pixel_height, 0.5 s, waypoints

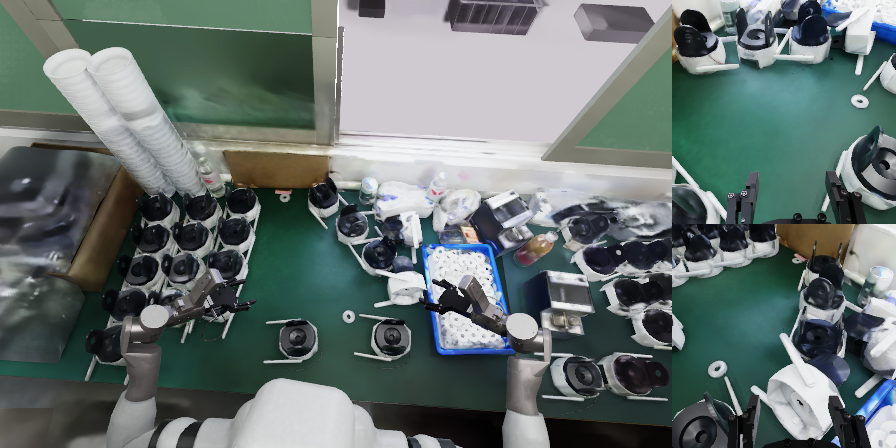R 297 959 300, -66 51 54, 63 0 77, 65. L -238 970 298, 70 55 45, 54 -1 -84, 63. Camera 1172, 2 88 48, 100 -2 0

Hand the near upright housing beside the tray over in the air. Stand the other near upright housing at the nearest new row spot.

R423311186490445479493 L275319159492549523493
